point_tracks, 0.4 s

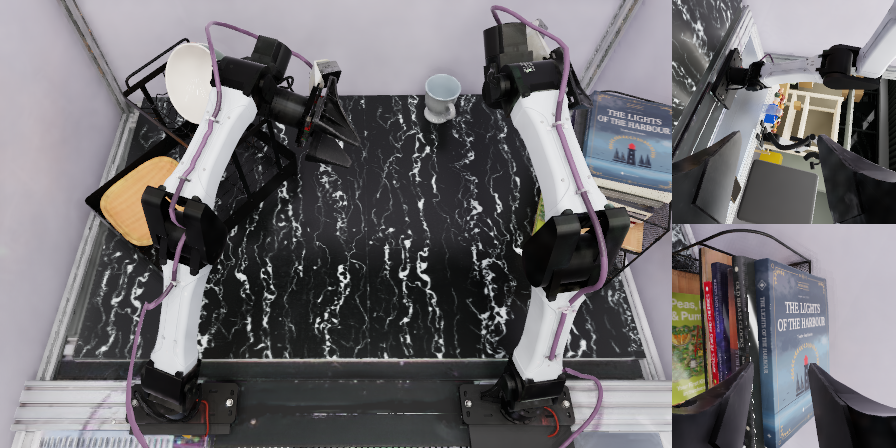R 414 -205 867, 82 -18 55, 51 -21 -83, 44. L 21 -127 833, 94 32 8, 22 -41 -89, 62. Camera 975, -1 -50 -86
0: (532.0, 109.9, 0.801)
1: (556.8, 113.7, 0.894)
2: (590.5, 98.5, 0.841)
10: (280.5, 124.3, 0.823)
11: (354.8, 134.6, 0.797)
12: (343.1, 161.1, 0.870)

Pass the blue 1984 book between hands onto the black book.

0: (514.7, 107.9, 0.805)
1: (541.7, 112.1, 0.898)
2: (574.1, 97.7, 0.844)
10: (280.4, 124.3, 0.823)
11: (354.8, 134.5, 0.797)
12: (343.1, 161.2, 0.870)
